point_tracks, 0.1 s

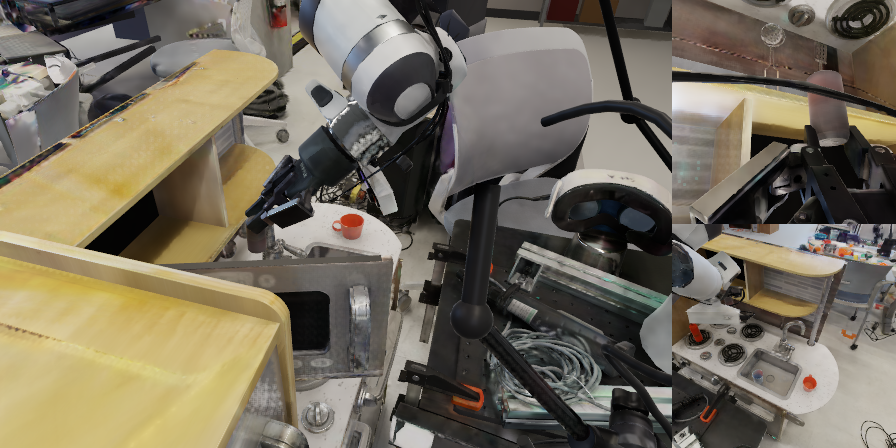R -112 -6 682, -74 62 27, 20 58 -79, 27. Camera 698, 0 -81 -59
0: (318.3, 164.4, 0.650)
1: (255.9, 210.4, 0.700)
2: (258.1, 229.2, 0.663)

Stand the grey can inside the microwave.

0: (296.5, 164.8, 0.624)
1: (232.1, 215.1, 0.665)
2: (232.0, 223.7, 0.649)
